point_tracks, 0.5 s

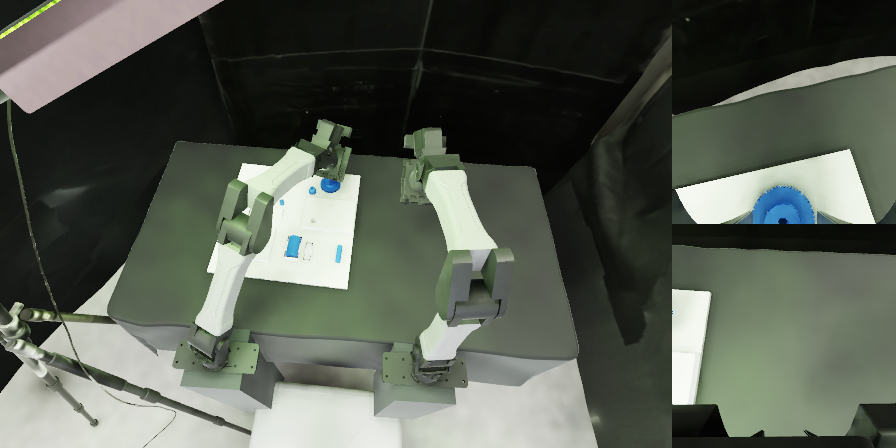R 197 -55 947, 2 2 100, 100 5 -2, 32. L -15 -145 1117, 22 -11 97, 94 29 -18, 53. Camera 932, 1 -52 -86
0: (422.9, 198.5, 0.827)
1: (402.7, 202.0, 0.948)
2: (423.2, 203.0, 0.946)
10: (321.1, 175.5, 1.001)
11: (342.6, 179.4, 1.111)
12: (319.9, 173.0, 1.124)

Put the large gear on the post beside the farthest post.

0: (422.9, 198.5, 0.827)
1: (402.7, 202.0, 0.948)
2: (423.1, 203.1, 0.946)
10: (320.7, 179.1, 1.011)
11: (341.4, 184.0, 1.122)
12: (318.9, 177.5, 1.134)
